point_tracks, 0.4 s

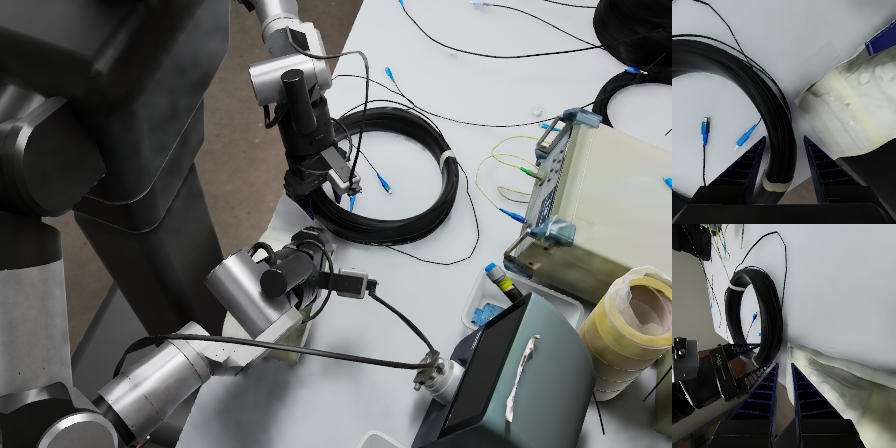R -21 53 1053, 35 -16 92, -15 96 22, 20. L -20 -30 1162, 19 74 65, -80 50 -34, 58. Camera 1004, 0 -54 -84
0: (294.3, 271.9, 0.942)
1: (325.4, 244.4, 1.048)
2: (321.9, 266.8, 1.057)
10: (311.0, 155.6, 1.084)
11: (307.8, 218.4, 1.148)
12: (341.8, 197.6, 1.175)

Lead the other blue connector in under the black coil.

0: (294.3, 272.1, 0.942)
1: (325.3, 244.5, 1.048)
2: (321.8, 266.9, 1.057)
10: (318.1, 142.3, 1.048)
11: (314.5, 208.4, 1.111)
12: (350.2, 186.7, 1.138)
